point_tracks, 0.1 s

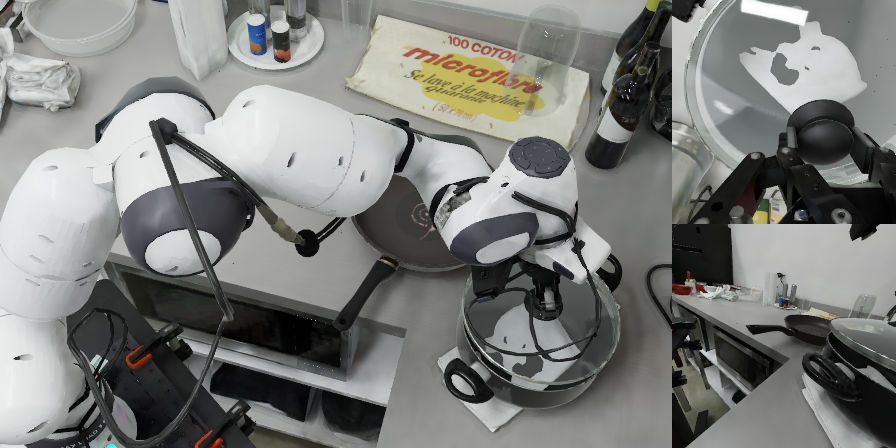R 324 115 1113, 25 57 78, 4 -81 58, 47. Camera 1151, 1 -59 -81
0: (544.4, 256.9, 1.020)
1: (549.4, 318.2, 1.093)
2: (543.9, 280.3, 1.133)

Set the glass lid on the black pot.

0: (544.1, 256.5, 1.020)
1: (547.4, 306.3, 1.105)
2: (545.2, 291.1, 1.121)
